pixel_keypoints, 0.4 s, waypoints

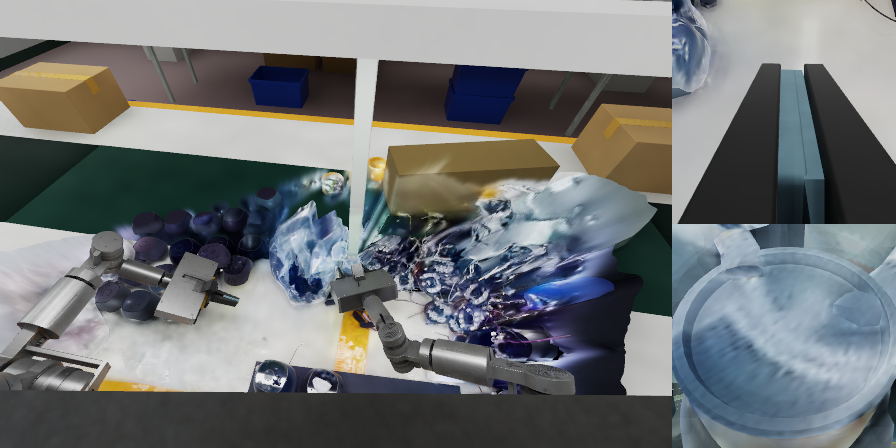R 44 137 834, -24 -29 93, 96 -19 18, 55. L -262 195 729, 85 40 35, -8 75 -65, 0. Base. Camera 808, 0 -66 -75

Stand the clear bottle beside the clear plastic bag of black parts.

R528602499505574500524567498 L348592500 B500500500
